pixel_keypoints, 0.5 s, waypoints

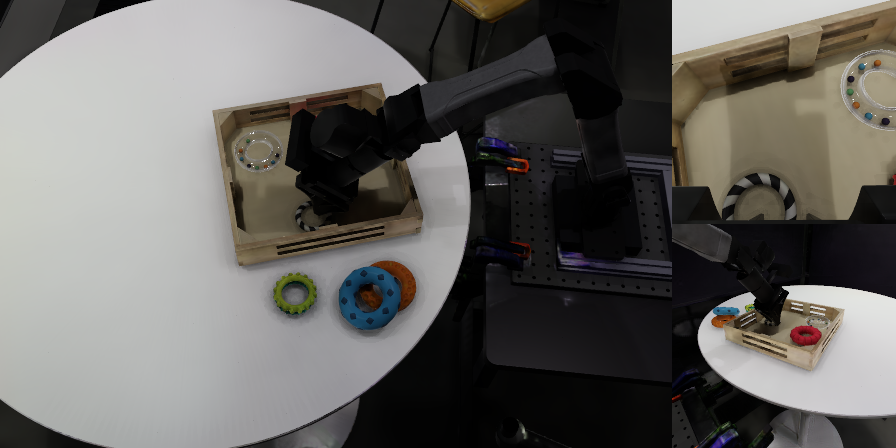R -23 -36 1243, -64 34 69, 9 -86 51, 33. Camera 1071, 0 -51 -86

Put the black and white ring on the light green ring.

R529425505480485506484448504
